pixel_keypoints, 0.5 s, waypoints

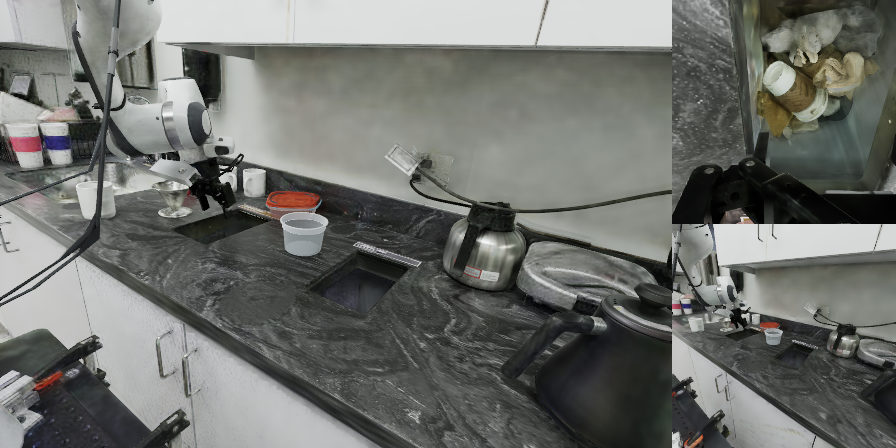R -324 -28 910, 5 83 56, -85 -26 46, 88. Camera 369, 8 -93 -36

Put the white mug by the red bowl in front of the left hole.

R357407475383476476356463477
